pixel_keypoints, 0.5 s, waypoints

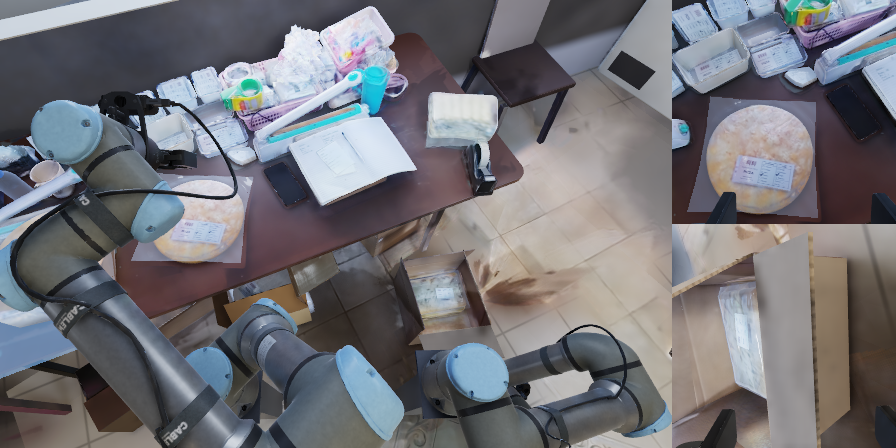R 532 514 1457, -16 -30 94, 3 95 31, 87. L -337 -119 778, -3 -4 100, 100 -2 3, 87. Camera 1074, 0 -47 -88

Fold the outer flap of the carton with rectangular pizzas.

R655724516639674515636710515 L304399500360411500303412500
